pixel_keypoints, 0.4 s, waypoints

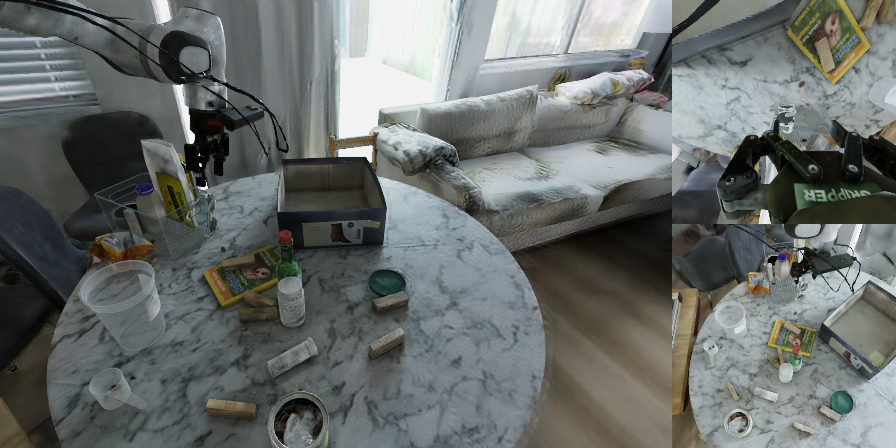R -301 -108 827, -12 87 48, -24 44 -86, 70. Camera 570, 1 -82 -58

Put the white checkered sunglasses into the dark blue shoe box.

R378360528386424523371442532
